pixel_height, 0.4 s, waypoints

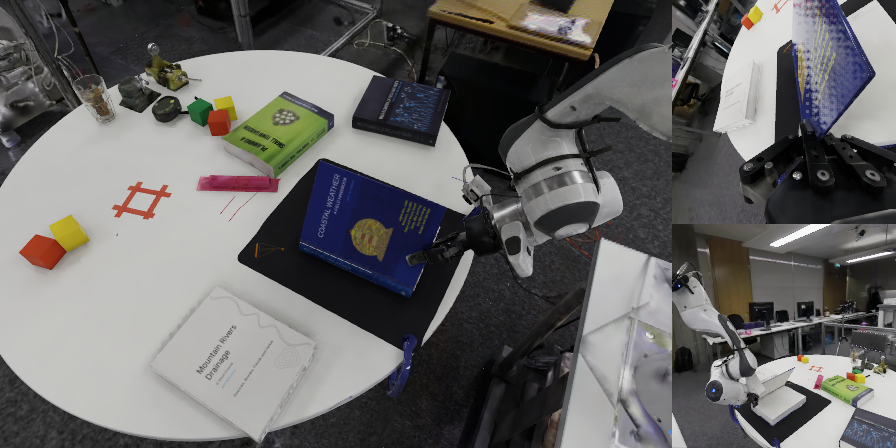R 153 673 420, -83 56 -1, 40 60 69, 4. Camera 765, 0 80 60, 100 0 0

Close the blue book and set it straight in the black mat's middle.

R412253105499502504496
